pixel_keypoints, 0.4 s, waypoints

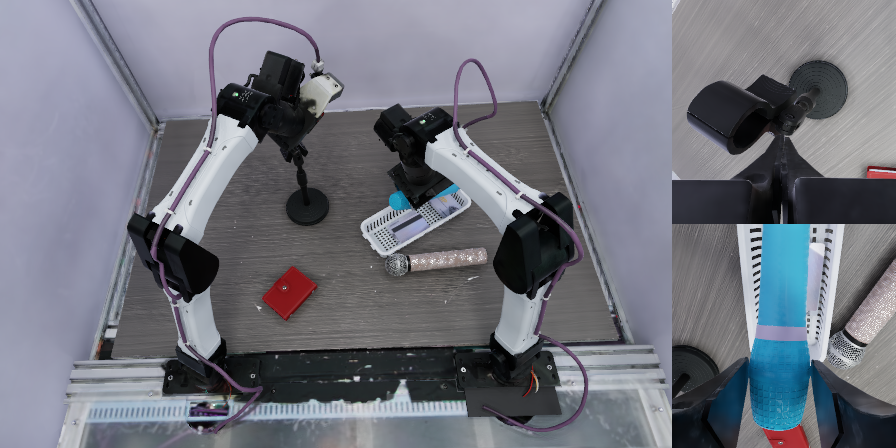R 158 -61 936, 26 21 94, 53 79 -32, 45. L -80 -173 898, 29 -10 95, 70 70 -14, 0. Camera 953, -5 -51 -86

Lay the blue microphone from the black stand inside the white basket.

R555439505557452502569478508 L438368512467382510459369511
